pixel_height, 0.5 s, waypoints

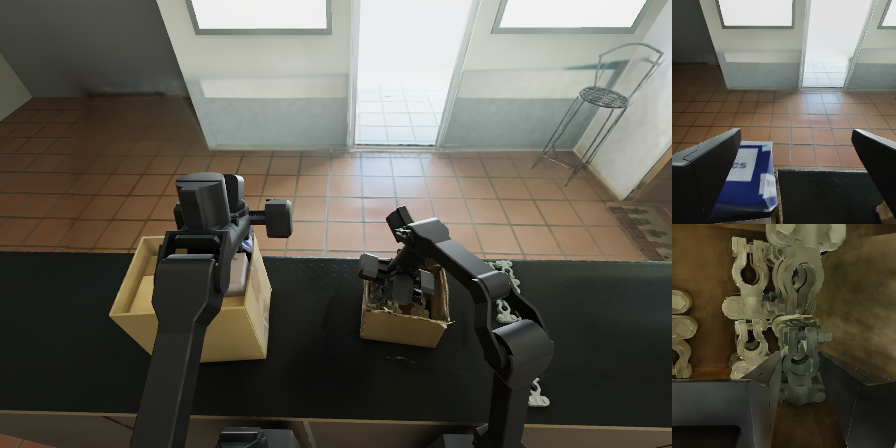R 118 719 435, -29 96 5, -95 -30 13, 24. L -171 415 433, 1 38 93, 100 1 -1, 86. Camera 797, -1 74 68, 100 1 0

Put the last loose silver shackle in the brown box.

R384289077500501500511 L246204382
